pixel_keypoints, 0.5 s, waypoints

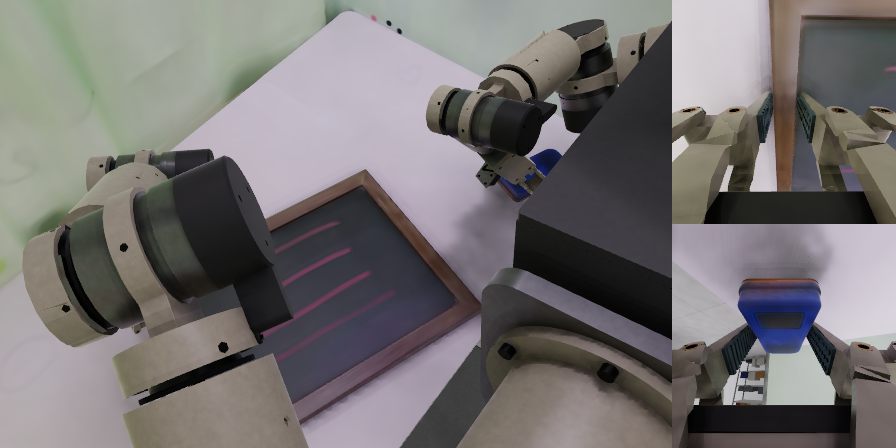R 304 -79 1030, 56 18 81, -48 -72 49, 55. L -231 138 915, 0 57 82, 84 -44 31, 25. Camera 861, 0 -57 -82

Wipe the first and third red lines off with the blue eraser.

R666394500701436510687414490 L332564514357625509343636517
